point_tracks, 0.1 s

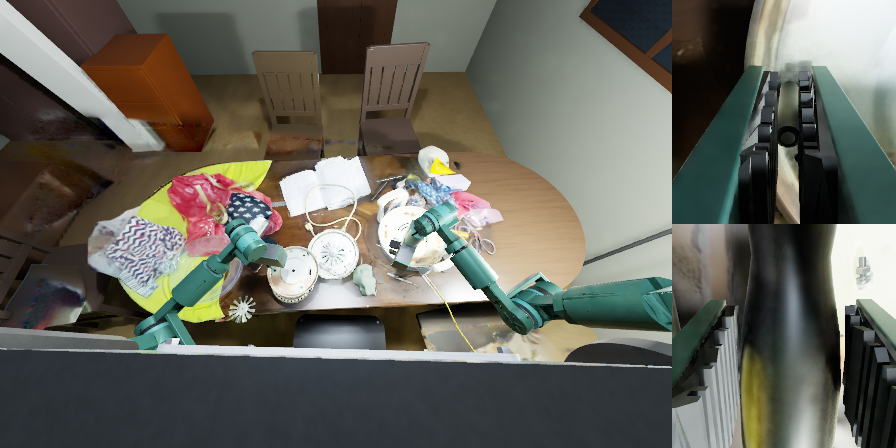R 244 117 861, 7 37 93, 46 -84 30, 27. L -233 145 814, 2 45 89, 98 15 -10, 6. Base. Camera 916, -1 -49 -87
0: (407.7, 245.9, 0.750)
1: (398.3, 260.5, 0.854)
2: (403.0, 249.5, 0.868)
10: (259.9, 253.4, 0.707)
11: (274.1, 265.3, 0.813)
12: (267.0, 264.0, 0.815)
base: (0.000, 0.000, 0.000)

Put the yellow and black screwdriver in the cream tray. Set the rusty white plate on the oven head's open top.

0: (419.4, 242.5, 0.758)
1: (410.4, 254.4, 0.865)
2: (412.5, 249.9, 0.871)
10: (276.7, 248.3, 0.714)
11: (288.6, 259.0, 0.822)
12: (283.3, 258.1, 0.824)
